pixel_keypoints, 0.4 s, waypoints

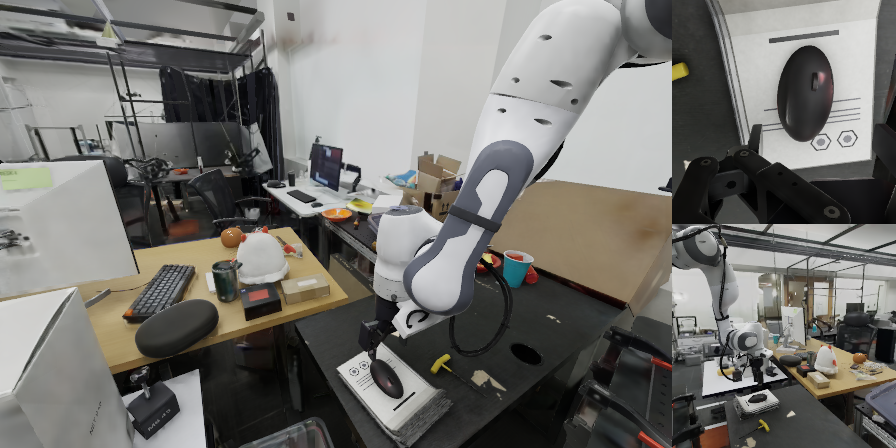R 118 293 622, -2 93 37, -88 17 -45, 86. Camera 615, 0 -93 -36

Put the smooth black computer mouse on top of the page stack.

R562592453576649459536676451
